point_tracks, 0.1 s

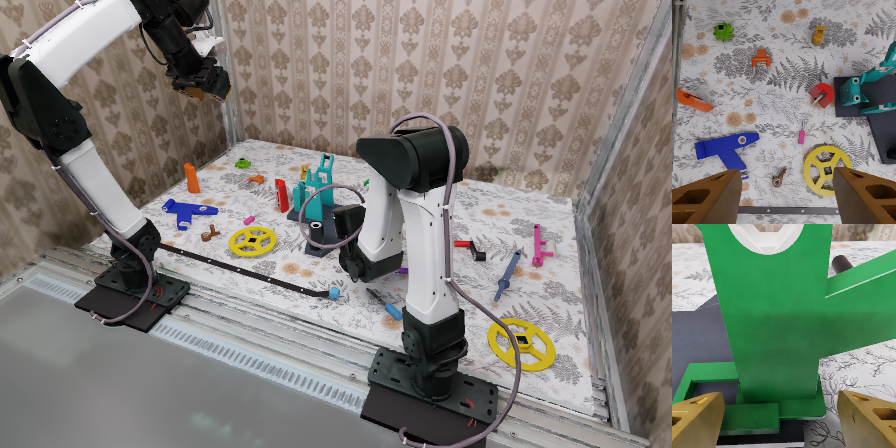R 99 25 914, 35 -23 91, 93 22 -31, 62. L -270 -275 853, 20 40 89, 93 20 -30, 51. Camera 598, 0 -82 -58
0: (363.6, 249.8, 0.806)
1: (361.9, 230.6, 0.927)
2: (396.0, 238.8, 0.902)
10: (180.1, 52.8, 0.746)
11: (224.9, 98.3, 0.843)
12: (197.6, 95.0, 0.864)

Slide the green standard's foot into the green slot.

0: (363.1, 248.8, 0.813)
1: (359.6, 230.3, 0.935)
2: (394.2, 238.0, 0.911)
10: (180.1, 52.9, 0.746)
11: (224.6, 98.3, 0.843)
12: (197.8, 95.0, 0.864)
